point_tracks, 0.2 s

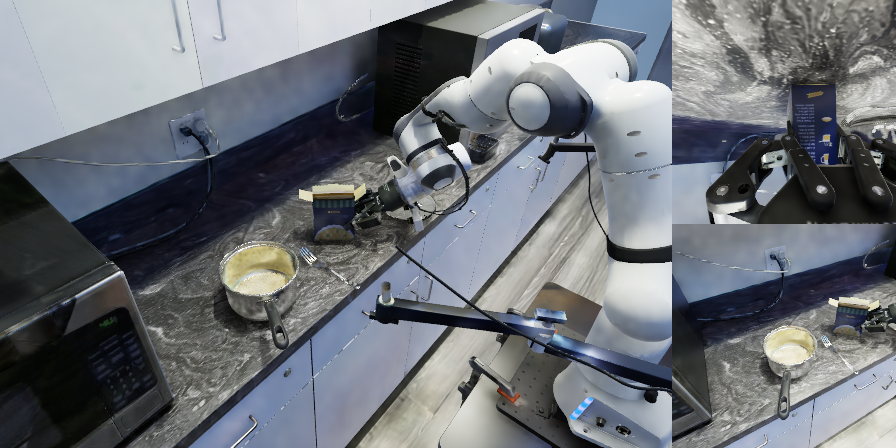R 30 -7 1225, -83 47 30, 6 61 -79, 41. Camera 798, 0 -79 -62
0: (386.0, 199.2, 1.189)
1: (346.3, 214.5, 1.249)
2: (348.0, 228.3, 1.201)

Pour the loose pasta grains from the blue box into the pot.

0: (387.9, 175.9, 1.139)
1: (346.8, 196.4, 1.189)
2: (348.1, 205.0, 1.152)
